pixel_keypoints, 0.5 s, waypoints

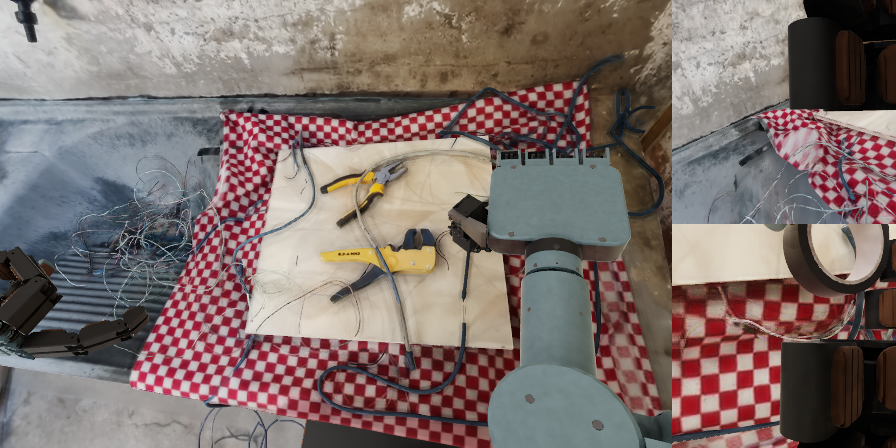R 210 -5 454, 19 50 85, -62 73 -29, 44, tips -72 -72 109, -84 -132 118, -56 -133 113, -14 -82 61, 5 -92 53. L -352 67 476, 18 -70 69, 98 7 -18, 147, tips -81 47 121, -118 210 87, -92 222 82, -12 82 61, 8 92 52. Camera 604, -16 -41 -90

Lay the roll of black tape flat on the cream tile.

R626369565617445552605485554t500500500i500500500m500500500r500500500l500500500 L163706500m500500500r500500500l500500500
